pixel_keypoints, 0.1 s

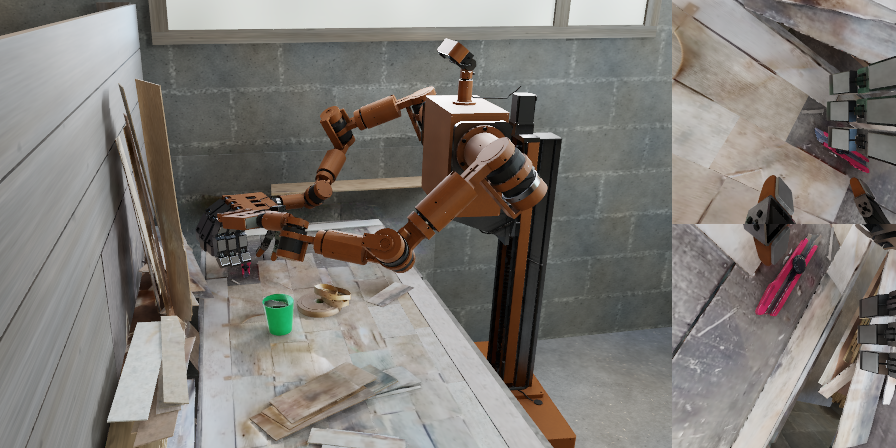R -294 80 2109, -4 94 35, 98 11 -19, 108, tips -129 -35 145, -216 -156 115, -194 -188 112, -167 -214 99. L -224 101 1956, 27 95 15, -96 26 10, 78, tips -134 51 135, -170 139 128, -146 168 127, -118 191 115. Camera 851, 0 -94 -34

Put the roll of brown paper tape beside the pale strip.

R409482499389531500429537499t501503502i492495494m492494494r492494494 L414494501413557500440546501t500500500i500500500
